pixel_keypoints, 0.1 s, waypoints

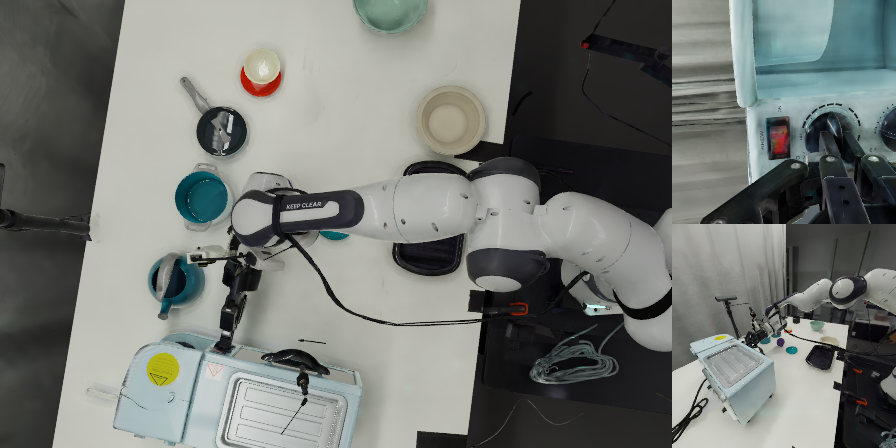R -221 234 1217, -26 96 9, 5 -8 100, 9. Camera 1378, 1 -6 -100

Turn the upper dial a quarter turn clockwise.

R403588499385677495392666510
